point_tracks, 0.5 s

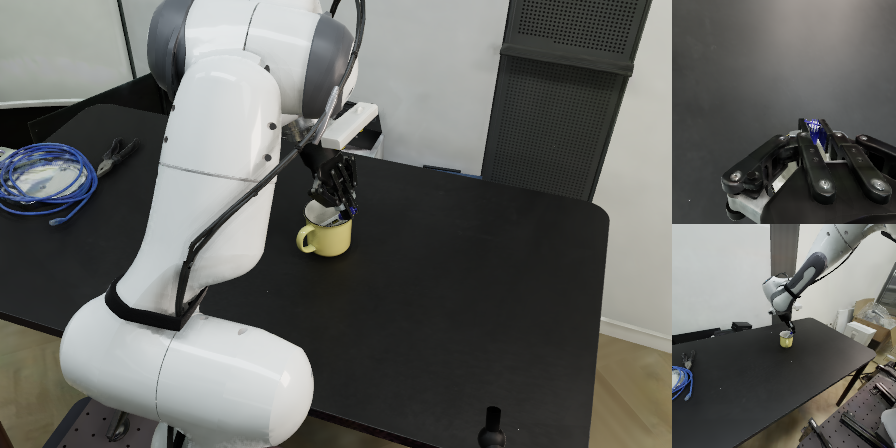R 25 -25 1302, 42 83 37, -51 55 -66, 17. Camera 922, 0 -77 -64
0: (322.0, 155.3, 1.257)
1: (354.2, 205.3, 1.314)
2: (344.4, 216.1, 1.290)

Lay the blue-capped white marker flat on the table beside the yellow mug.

0: (331.5, 114.0, 1.186)
1: (362.9, 171.2, 1.238)
2: (357.5, 176.9, 1.224)
